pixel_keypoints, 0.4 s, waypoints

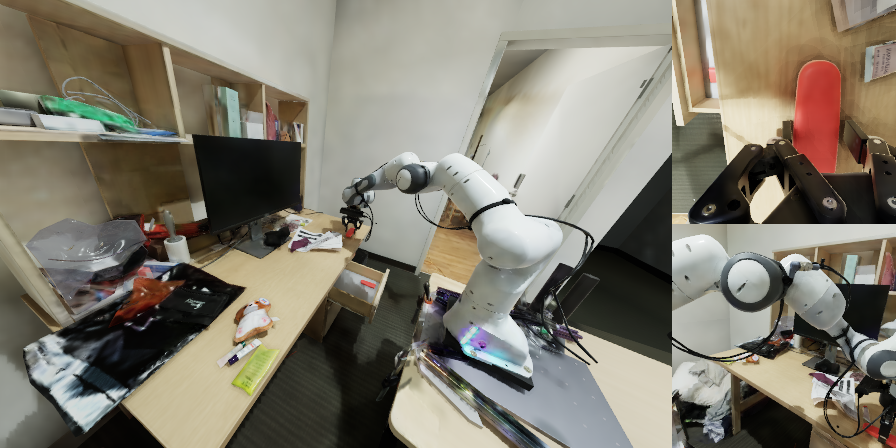R 94 49 1220, -12 90 41, -92 -26 30, 52. Camera 554, 12 -90 -42

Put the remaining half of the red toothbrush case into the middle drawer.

R518481490517507497514507484
